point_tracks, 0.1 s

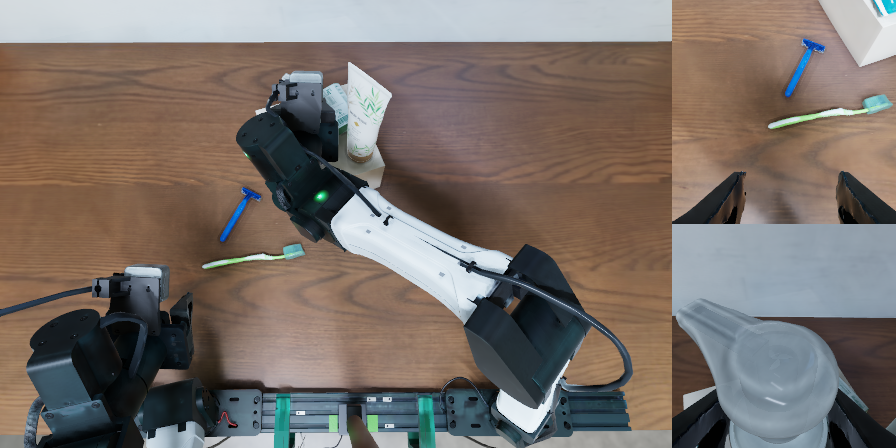R -44 -182 661, 4 -78 63, 100 3 -3, 43. L -221 104 575, 2 -45 89, 100 3 -1, 45. Camera 788, 0 -32 -95
0: (299.6, 158.9, 0.585)
1: (286.9, 105.1, 0.662)
2: (327.6, 106.0, 0.659)
10: (130.7, 369.0, 0.468)
11: (194.9, 302.3, 0.575)
12: (146.4, 300.6, 0.575)

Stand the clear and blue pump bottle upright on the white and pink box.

0: (300.8, 161.1, 0.589)
1: (291.0, 105.7, 0.663)
2: (327.3, 107.3, 0.662)
10: (130.5, 368.9, 0.468)
11: (195.2, 302.3, 0.575)
12: (145.7, 300.6, 0.575)
